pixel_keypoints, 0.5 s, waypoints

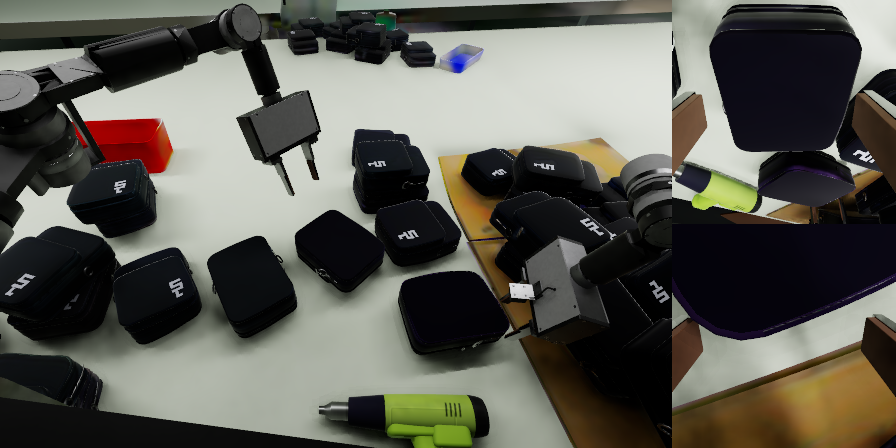R 325 173 596, -21 58 79, 21 -76 62, 66. L -71 -89 672, 28 82 49, 70 -52 48, 61. Base. Head 6 47. Camera 612, 0 -68 -73

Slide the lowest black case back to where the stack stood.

R707599520665674515659606519 L446354500480425498453450502 B500500500
